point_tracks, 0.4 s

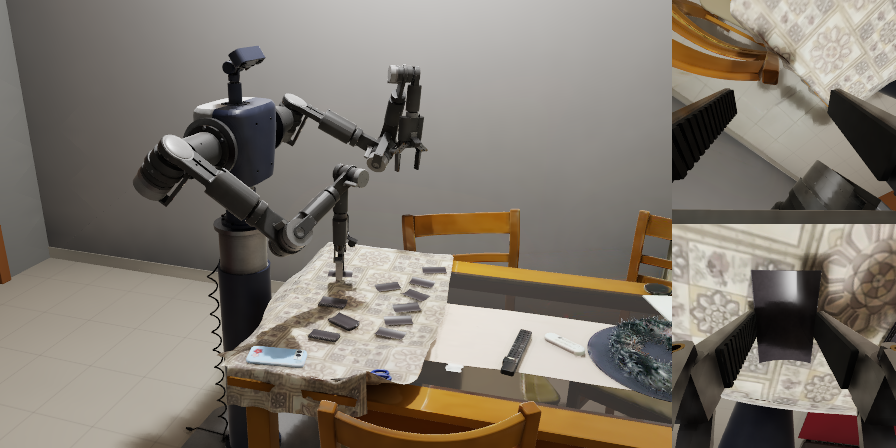R 13 157 1973, 0 94 35, -11 35 -93, 48. L 252 -192 2162, -5 94 35, -89 12 -45, 75. Camera 869, 0 -94 -34
0: (340.2, 238.0, 1.931)
1: (341.0, 267.9, 2.005)
2: (338.9, 276.7, 1.941)
10: (409.8, 137.1, 2.120)
11: (395.5, 171.3, 2.140)
12: (417.6, 169.2, 2.183)

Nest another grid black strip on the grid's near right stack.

0: (338.7, 241.2, 1.903)
1: (339.9, 271.6, 1.975)
2: (336.8, 280.0, 1.917)
10: (409.8, 137.0, 2.120)
11: (395.5, 171.2, 2.141)
12: (417.6, 169.2, 2.183)
